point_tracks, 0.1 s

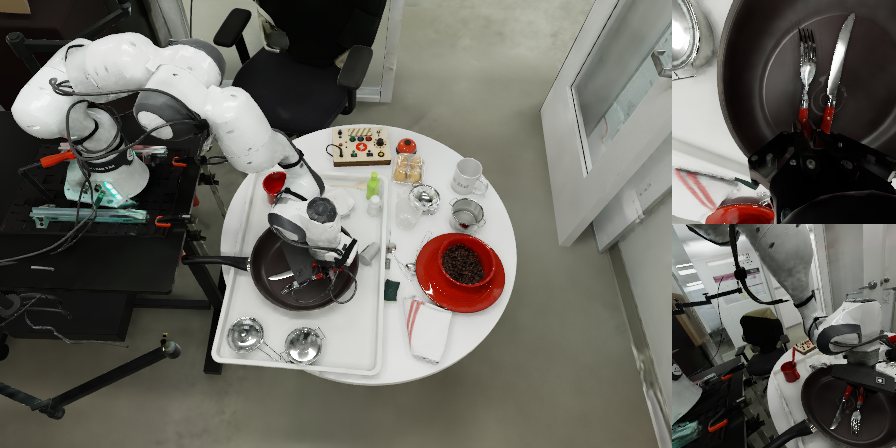R -30 141 1380, 1 52 86, -39 -79 48, 15. Camera 1284, 0 -52 -85
0: (324.6, 253.4, 1.278)
1: (328.0, 277.8, 1.372)
2: (323.4, 267.7, 1.389)

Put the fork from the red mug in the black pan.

0: (323.9, 253.1, 1.278)
1: (326.3, 275.4, 1.376)
2: (323.7, 269.6, 1.386)
